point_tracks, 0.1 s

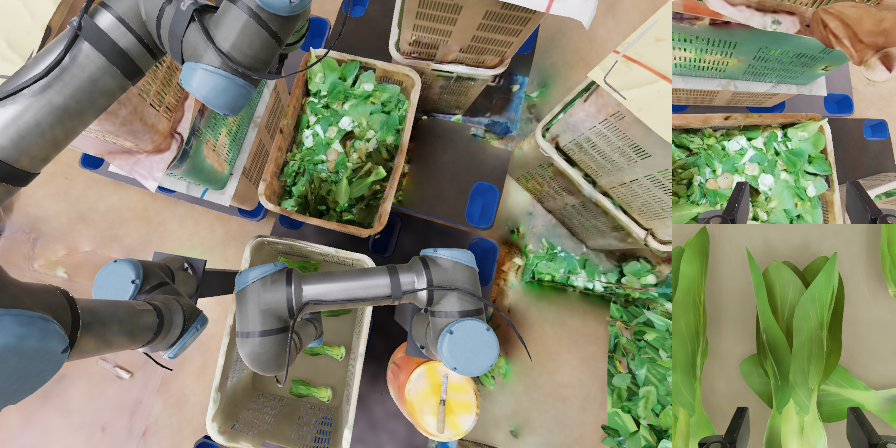R -205 278 1306, -3 16 99, -19 97 -17, 66. L -104 -352 587, -17 -33 93, 31 -91 -27, 65. Camera 1533, -6 -18 -98
0: (285.0, 289.4, 1.188)
1: (290.9, 278.2, 1.313)
2: (286.6, 298.0, 1.299)
10: (283.1, 26.2, 0.475)
11: (288.7, 19.5, 0.575)
12: (277.1, 66.3, 0.598)

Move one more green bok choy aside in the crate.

0: (285.4, 289.2, 1.204)
1: (291.2, 278.2, 1.329)
2: (286.9, 297.7, 1.315)
10: (283.3, 26.1, 0.475)
11: (288.9, 19.4, 0.575)
12: (277.2, 66.4, 0.598)
